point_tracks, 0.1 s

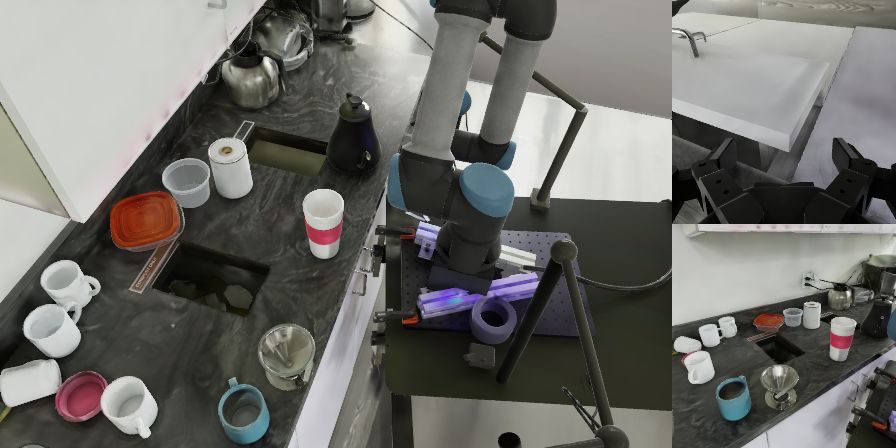R 227 -259 1591, -26 18 95, -27 93 -25, 85. Camera 1018, 0 -63 -78
0: (428.4, 124.1, 1.477)
1: (415.4, 122.8, 1.604)
2: (407.3, 153.9, 1.578)

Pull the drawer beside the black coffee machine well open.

0: (426.6, 125.6, 1.489)
1: (413.8, 124.2, 1.615)
2: (405.8, 155.1, 1.590)
